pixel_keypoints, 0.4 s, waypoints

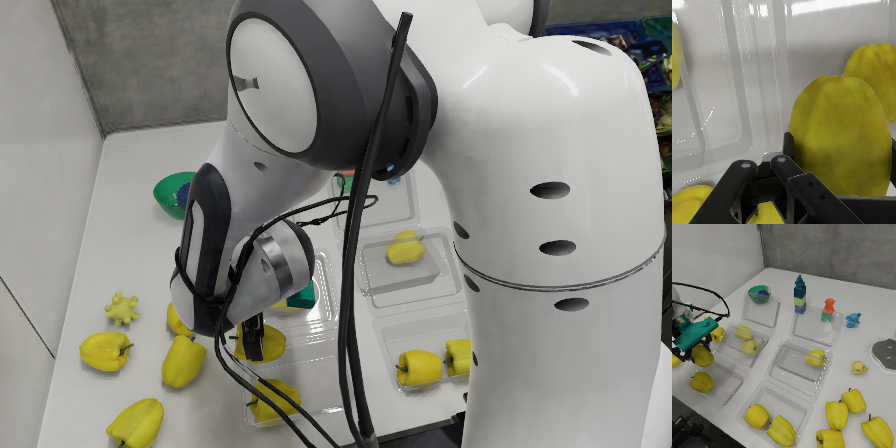R -139 207 855, -1 75 66, 12 66 -75, 64. Camera 860, 0 -75 -66

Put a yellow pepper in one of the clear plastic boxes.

R419609518424656503428693530
